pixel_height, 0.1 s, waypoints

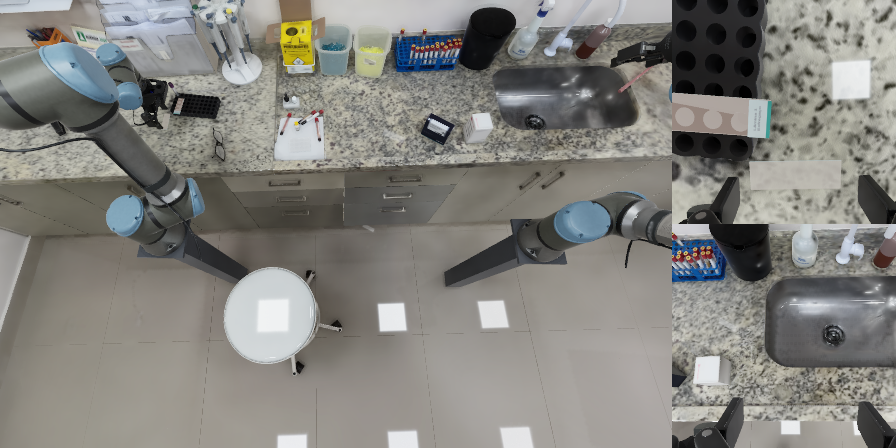R 754 640 658, -1 88 47, 100 1 0, 87. L -699 1021 795, 0 100 0, -1 0 -100, 88. Camera 1039, -1 95 32, 100 1 0

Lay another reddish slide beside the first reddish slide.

R629064399 L165120010500499500499
